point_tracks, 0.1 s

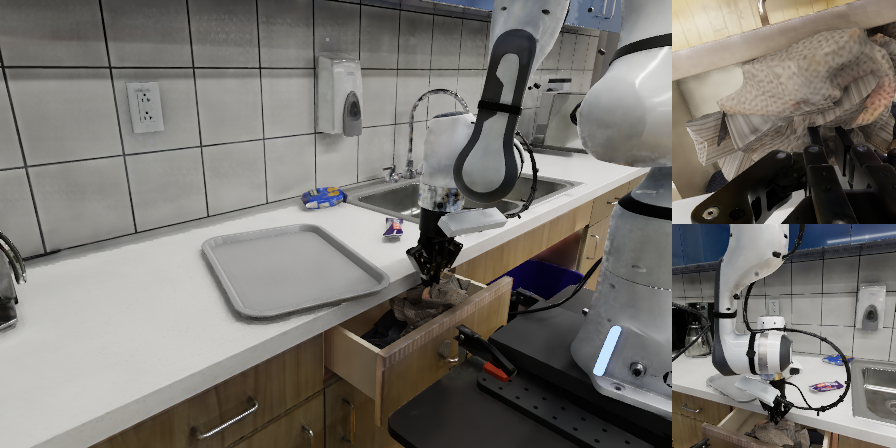R 199 122 931, -3 94 35, -87 15 -47, 15. Camera 397, 0 -95 -32
0: (437.7, 229.1, 0.888)
1: (437.5, 280.9, 0.939)
2: (424.7, 284.4, 0.923)

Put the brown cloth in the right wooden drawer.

0: (441.1, 247.0, 0.888)
1: (433.8, 296.6, 0.942)
2: (426.9, 298.9, 0.931)
